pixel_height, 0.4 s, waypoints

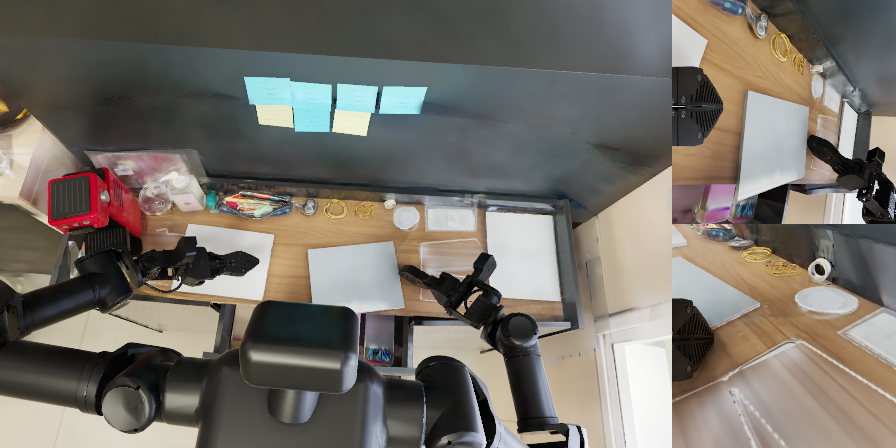R 205 1201 303, -60 63 50, 48 78 -40, 0. L -191 1124 305, 84 50 20, 24 0 -97, 0. Camera 1214, 1 94 34, 100 -2 0

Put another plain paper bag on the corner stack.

R402272014500497500500 L253263090500500500500
